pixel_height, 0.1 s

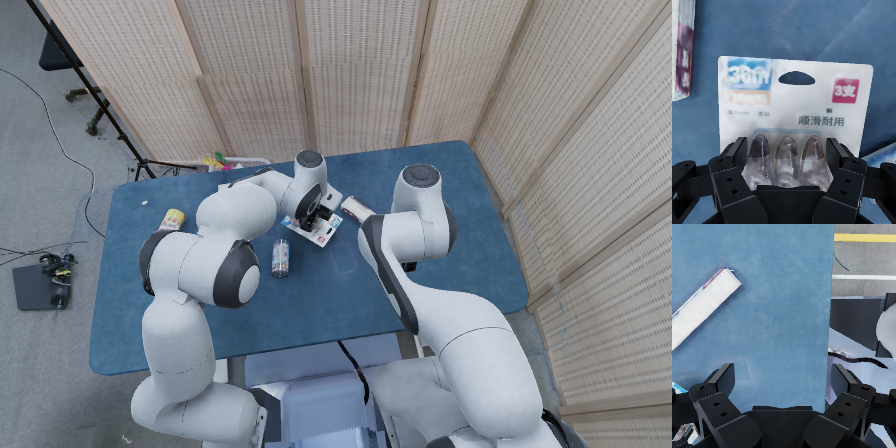R 157 928 424, 2 100 -3, 14 -3 -99, 85. L -86 1132 635, -2 100 0, -48 -1 -88, 66. Camera 1224, -1 88 48, 100 1 0

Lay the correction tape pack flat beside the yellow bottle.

L315221095499501497460
